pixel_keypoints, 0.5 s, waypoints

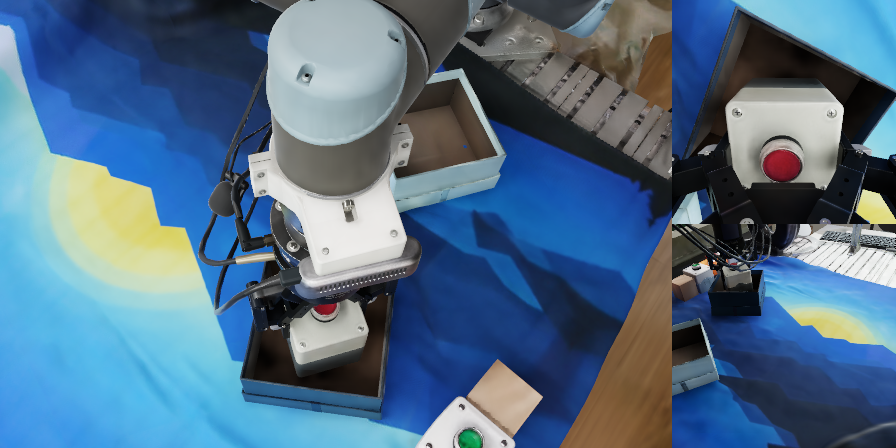R -14 96 705, -4 50 87, -95 25 -19, 76. Camera 755, 3 -49 -87

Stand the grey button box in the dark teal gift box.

R489580538512639527462662539
